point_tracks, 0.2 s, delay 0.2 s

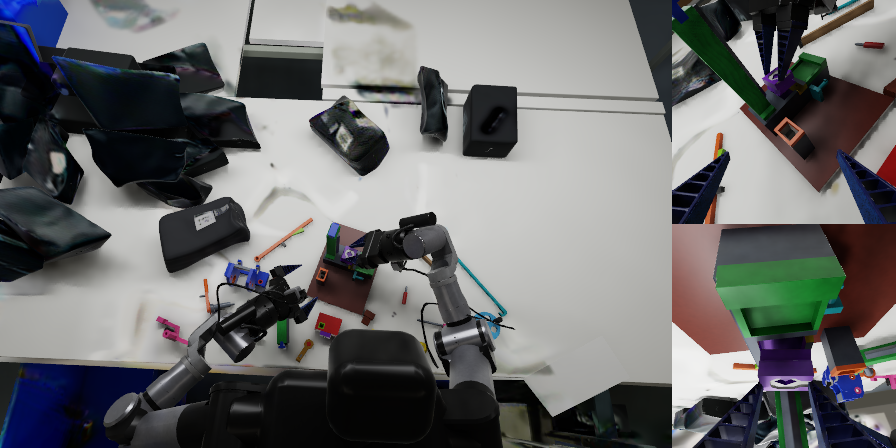R 42 88 1264, -62 19 76, -32 82 -47, 44. L -82 169 1204, 66 -37 65, 44 89 5, 103. Camera 1298, 2 -38 -93
0: (377.5, 247.3, 1.172)
1: (353.2, 244.3, 1.279)
2: (346.7, 262.3, 1.249)
10: (275.8, 302.9, 1.126)
11: (316.9, 301.5, 1.207)
12: (297.8, 263.5, 1.201)

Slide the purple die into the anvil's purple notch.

0: (377.3, 248.3, 1.179)
1: (351.0, 251.2, 1.275)
2: (349.0, 256.9, 1.266)
